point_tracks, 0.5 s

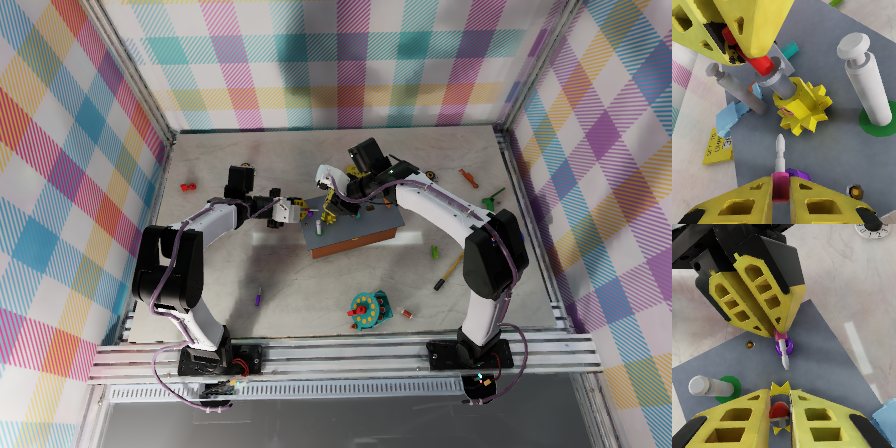R -18 -52 931, -68 23 69, 21 -85 48, 9. L -85 -38 974, 89 2 46, -6 100 6, 8. Camera 959, -1 -49 -87
0: (363.7, 189.8, 0.848)
1: (327.4, 208.4, 0.924)
2: (330.0, 198.9, 0.939)
10: (259.1, 207.6, 0.918)
11: (303.5, 214.8, 0.974)
12: (304.0, 204.4, 0.973)

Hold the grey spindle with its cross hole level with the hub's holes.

0: (363.7, 189.8, 0.848)
1: (327.8, 206.9, 0.927)
2: (329.6, 200.4, 0.936)
10: (261.8, 207.8, 0.922)
11: (306.3, 215.6, 0.974)
12: (306.9, 208.1, 0.974)
